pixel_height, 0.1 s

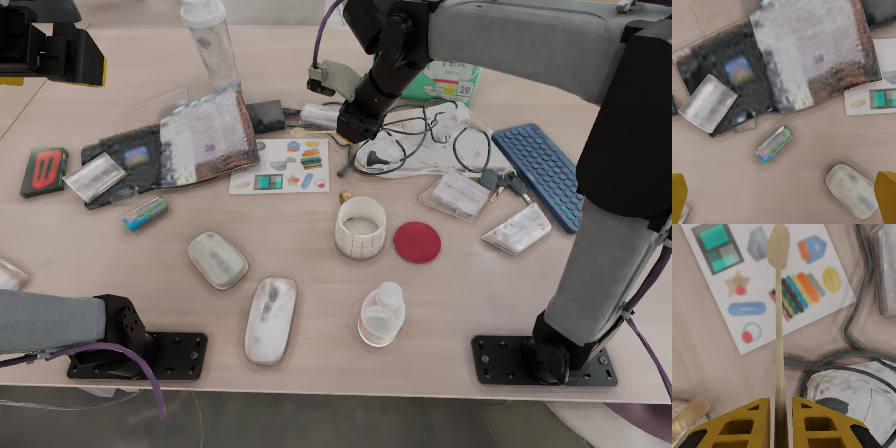R 14 418 437, -41 89 19, 37 -3 93, 7. L -351 254 365, 0 89 46, 100 2 -2, 93. Camera 550, -1 86 51, 100 1 0

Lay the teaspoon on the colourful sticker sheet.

R327140070506506523493
